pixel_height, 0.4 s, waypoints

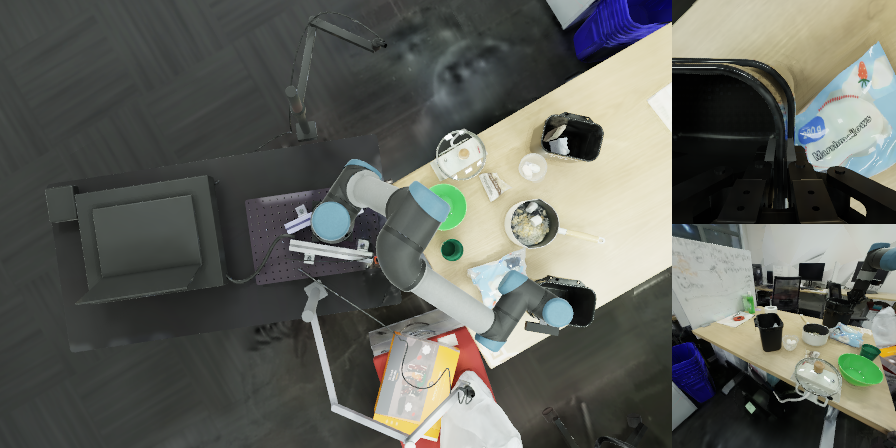R 587 1784 -250, 10 99 -2, -98 10 15, 4. Camera 1987, -2 100 -1, 100 2 0

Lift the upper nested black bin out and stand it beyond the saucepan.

R535300213500500500497
